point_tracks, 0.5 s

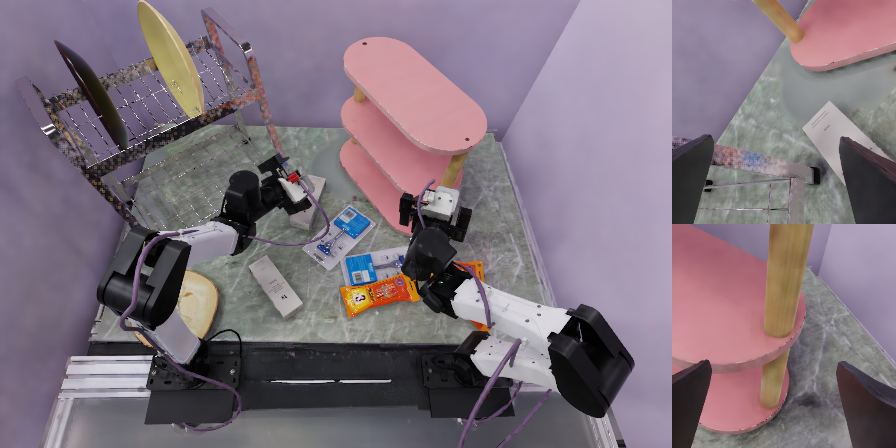R 225 -44 857, 37 -80 46, 92 27 -28, 87. L -99 -120 966, 65 -56 51, 52 82 24, 87. Camera 941, 2 -52 -85
0: (424.0, 249.7, 0.802)
1: (414.8, 198.0, 0.872)
2: (463.5, 210.4, 0.842)
10: (259.4, 201.3, 0.905)
11: (307.5, 193.9, 0.979)
12: (284.0, 156.9, 0.954)

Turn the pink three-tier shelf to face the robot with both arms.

0: (419.8, 246.9, 0.802)
1: (416.3, 192.1, 0.861)
2: (463.6, 210.2, 0.836)
10: (278.5, 178.3, 0.932)
11: (323.1, 173.1, 1.009)
12: (312.5, 136.0, 0.943)
